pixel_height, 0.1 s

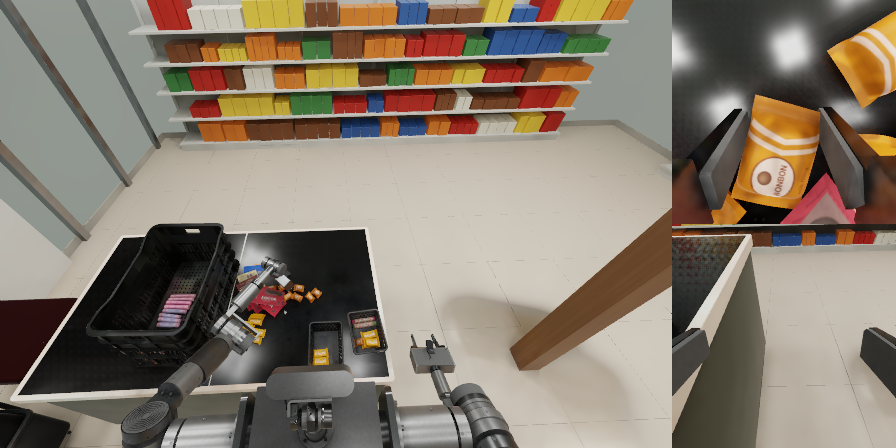R 361 1206 488, -2 37 93, 100 1 2, 80. L -284 1282 804, 12 97 23, 75 6 -66, 36. Camera 1312, -1 71 70, 100 1 0

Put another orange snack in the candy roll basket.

R423338106500500500499 L286282052501500500497
